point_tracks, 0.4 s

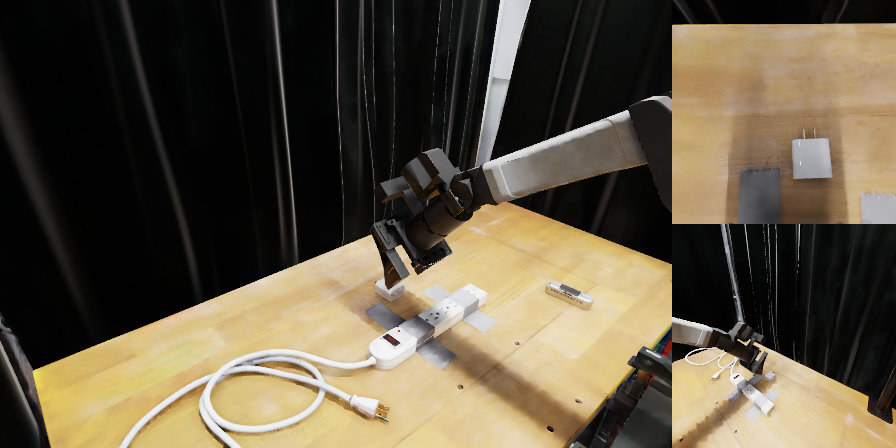R 126 96 793, -40 46 80, 78 -28 55, 74. Camera 543, 1 -88 -47
0: (444.6, 249.7, 0.698)
1: (386.6, 286.2, 0.767)
2: (422.7, 268.3, 0.819)

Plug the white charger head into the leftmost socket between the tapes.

0: (443.3, 249.8, 0.727)
1: (386.2, 283.8, 0.795)
2: (419.9, 265.7, 0.849)
